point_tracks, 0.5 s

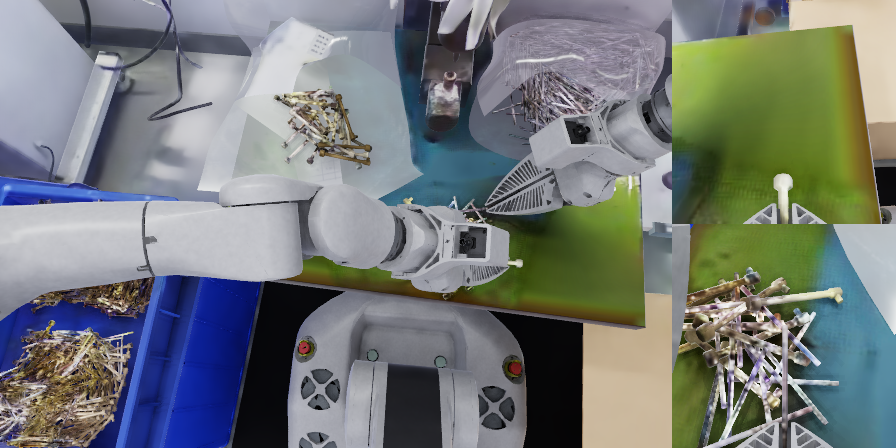R 235 -27 719, -45 34 83, -13 -94 32, 3. L 226 52 687, 72 16 68, -9 99 -13, 4. Camera 734, -9 -31 -95
0: (565.7, 169.5, 0.620)
1: (499.1, 212.4, 0.715)
2: (495.4, 198.0, 0.723)
10: (449.9, 251.0, 0.605)
11: (497.6, 270.2, 0.685)
12: (498.5, 252.8, 0.689)

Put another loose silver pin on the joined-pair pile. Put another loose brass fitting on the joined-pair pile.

0: (563.8, 175.0, 0.629)
1: (498.5, 216.3, 0.725)
2: (495.2, 203.7, 0.731)
10: (449.2, 255.2, 0.620)
11: (496.6, 272.0, 0.700)
12: (497.3, 258.0, 0.703)
